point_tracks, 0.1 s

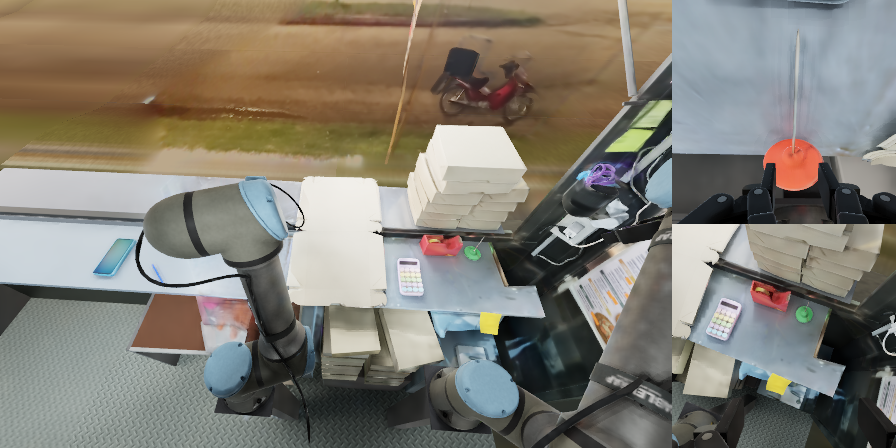R 579 19 545, -10 27 96, 95 -25 17, 87. L -286 151 999, -1 98 19, 100 1 0, 36. Camera 948, 0 -62 -78
0: (705.3, 215.5, 0.430)
1: (600.8, 240.3, 0.536)
2: (641.7, 226.5, 0.554)
10: (257.4, 233.2, 0.976)
11: (266.6, 264.7, 0.999)
12: (251.4, 264.6, 1.000)

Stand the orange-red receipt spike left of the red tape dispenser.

0: (705.1, 215.5, 0.430)
1: (600.7, 240.4, 0.536)
2: (641.5, 226.6, 0.554)
10: (258.5, 236.9, 0.985)
11: (267.1, 268.3, 1.007)
12: (252.1, 268.0, 1.007)
